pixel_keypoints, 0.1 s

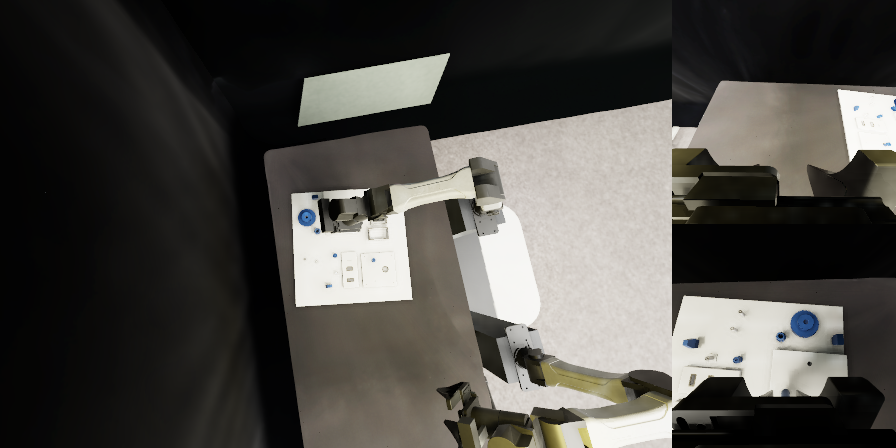R 33 -5 1002, -47 21 86, -14 -98 16, 34. L 270 450 769, -72 23 65, -19 -97 14, 73. Camera 1058, -1 -16 -99

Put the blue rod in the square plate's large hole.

R531485515513511515511486515 L659782500604742500613800500
